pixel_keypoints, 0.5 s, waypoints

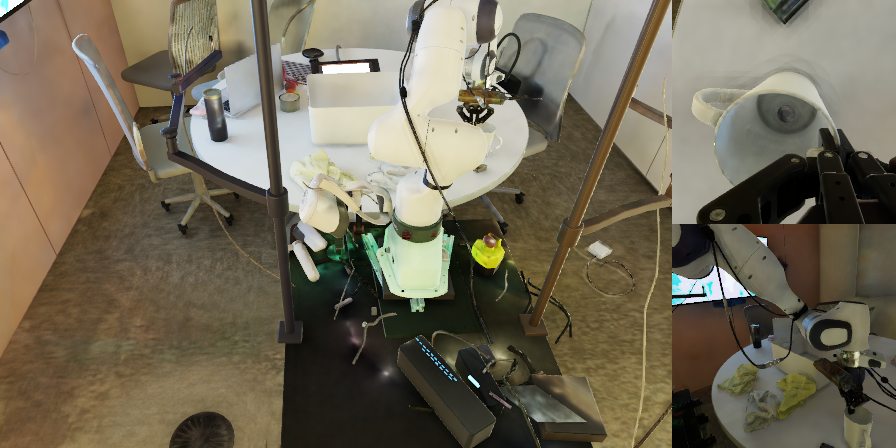R 488 -338 1773, 6 78 62, -96 -12 25, 6. Camera 955, 0 -76 -64

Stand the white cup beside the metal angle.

R641311497638358499633357497
